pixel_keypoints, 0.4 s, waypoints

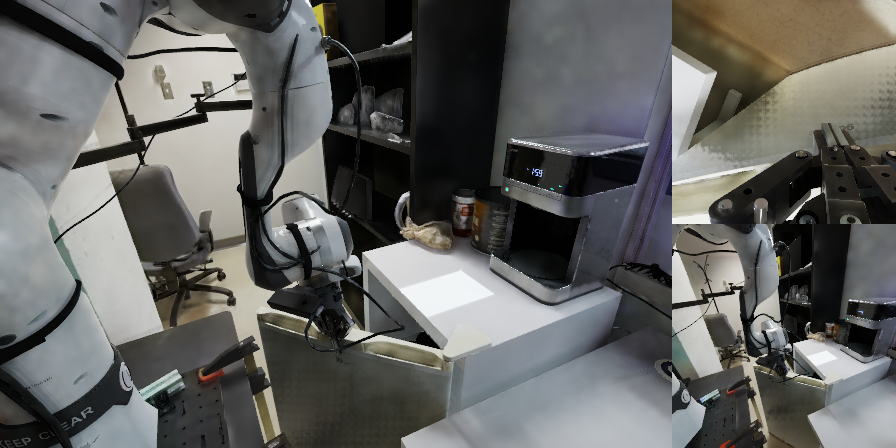R 7 272 725, 23 94 24, -72 0 69, 0. Camera 528, -7 -91 -41

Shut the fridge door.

R505584592520651592516647593
